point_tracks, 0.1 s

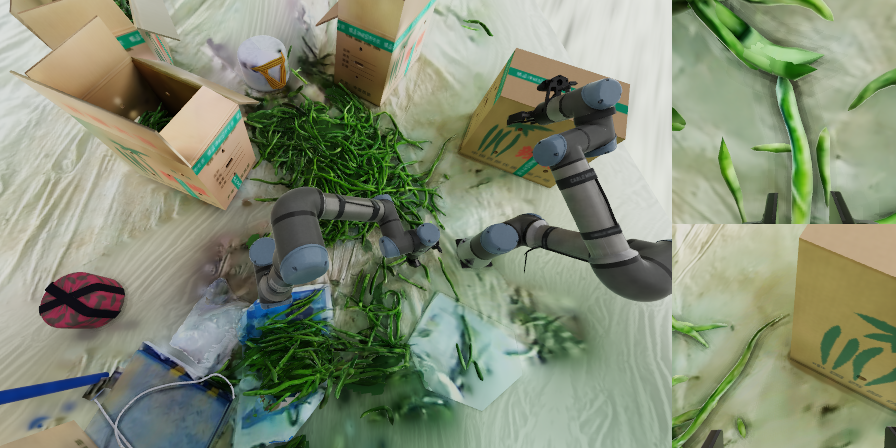R 682 -379 1007, -4 -13 99, 100 -4 4, 88. L 297 143 1181, -3 36 93, 46 83 -31, 33. Camera 1208, 3 -37 -93
0: (545.3, 113.3, 0.888)
1: (505.1, 122.5, 1.005)
2: (533.3, 121.8, 1.009)
10: (412.2, 249.3, 1.069)
11: (407.4, 262.2, 1.173)
12: (401.0, 251.7, 1.189)

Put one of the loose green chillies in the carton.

10: (412.8, 249.9, 1.070)
11: (408.0, 262.7, 1.174)
12: (401.7, 252.3, 1.190)
